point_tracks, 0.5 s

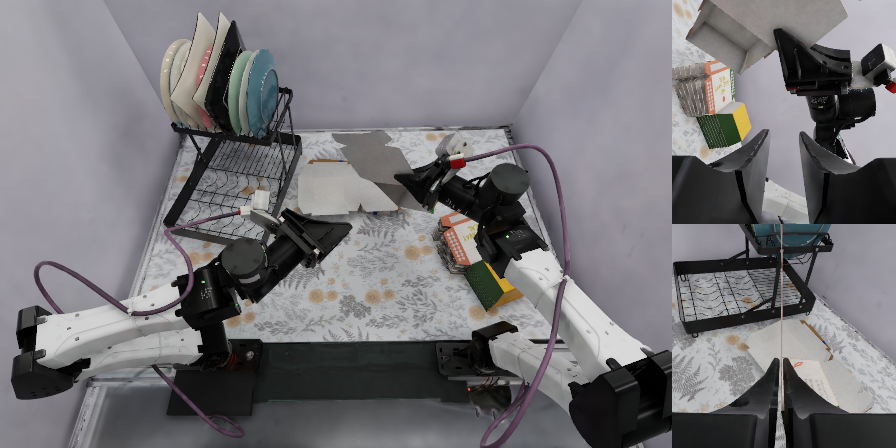R 129 -98 673, -81 -51 30, 58 -76 28, 2. L 10 8 608, 66 -63 41, 20 -37 -91, 24. Camera 849, -2 -52 -86
0: (456.0, 204.5, 0.637)
1: (397.9, 178.8, 0.670)
2: (403.7, 170.9, 0.676)
10: (293.8, 274.5, 0.559)
11: (344.1, 223.7, 0.588)
12: (338.8, 232.5, 0.628)

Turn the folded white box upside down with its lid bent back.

0: (458.0, 204.9, 0.642)
1: (402.4, 178.7, 0.687)
2: (406.0, 170.4, 0.675)
10: (329.7, 268.0, 0.532)
11: (358.7, 203.4, 0.578)
12: (343.6, 220.0, 0.626)
